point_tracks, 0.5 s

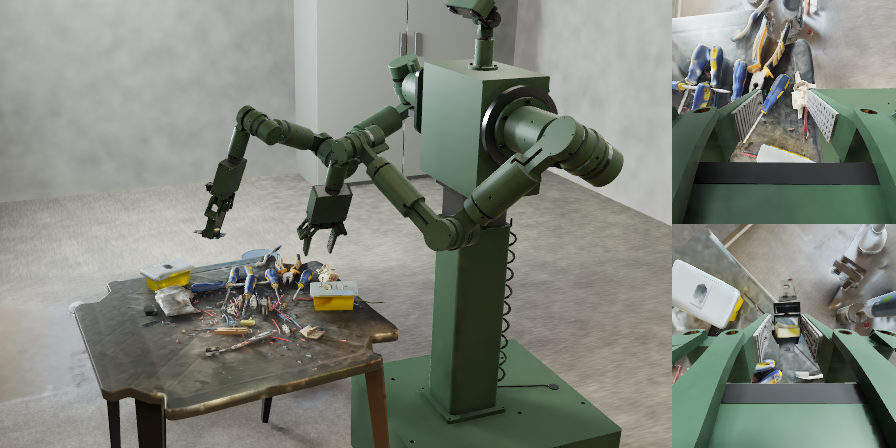R -335 17 2140, -32 84 43, 32 -33 89, 37. L -47 64 2023, -18 67 72, 94 -9 32, 56. Camera 860, 0 -94 -34
0: (224.2, 192.3, 2.088)
1: (207.8, 233.9, 2.114)
2: (217.4, 226.9, 2.165)
10: (325.7, 217.1, 1.937)
11: (331.6, 247.4, 2.035)
12: (303.6, 250.4, 2.011)

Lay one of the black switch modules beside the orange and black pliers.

0: (224.1, 192.3, 2.088)
1: (208.4, 233.5, 2.118)
2: (216.9, 227.3, 2.162)
10: (290.1, 246.7, 1.848)
11: (298.5, 281.4, 1.937)
12: (267.8, 280.8, 1.920)
